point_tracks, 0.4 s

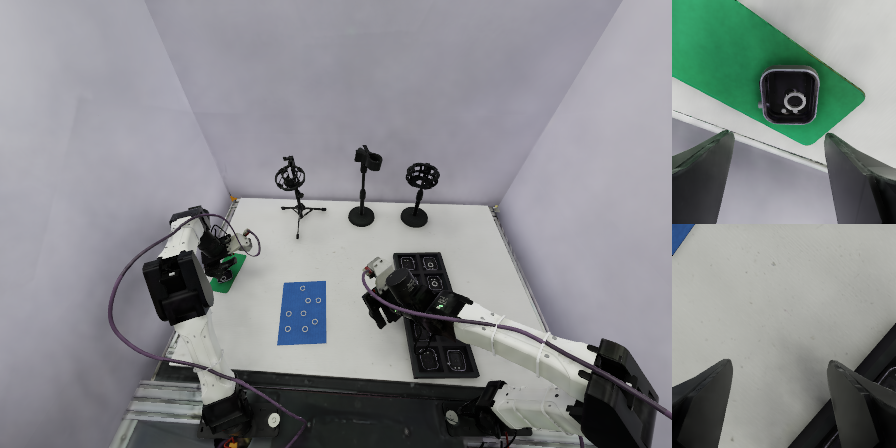R 123 227 748, -42 8 90, 77 -49 40, 63. L -397 150 915, 18 58 80, 39 70 -59, 62. Camera 832, -3 -66 -75
0: (408.3, 314.8, 0.639)
1: (369.1, 314.5, 0.731)
2: (390.0, 296.1, 0.765)
10: (199.5, 250.5, 0.820)
11: (221.7, 277.7, 0.891)
12: (218.5, 258.6, 0.940)

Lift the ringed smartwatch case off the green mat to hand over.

0: (408.3, 314.9, 0.639)
1: (369.0, 314.6, 0.731)
2: (390.2, 296.0, 0.765)
10: (222.6, 247.6, 0.849)
11: (230.2, 279.3, 0.909)
12: (227.0, 259.0, 0.962)
